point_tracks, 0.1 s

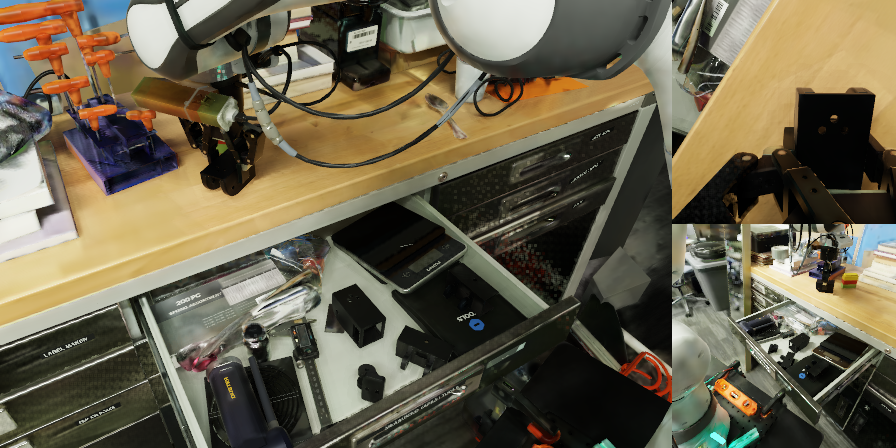R -167 -82 827, 0 76 65, -91 -27 32, 45. Camera 842, 0 -77 -64
0: (217.8, 101.2, 0.749)
1: (246.9, 176.2, 0.817)
2: (212.0, 166.2, 0.837)

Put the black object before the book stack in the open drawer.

0: (217.4, 100.8, 0.747)
1: (235.4, 173.2, 0.821)
2: (222.2, 169.5, 0.828)
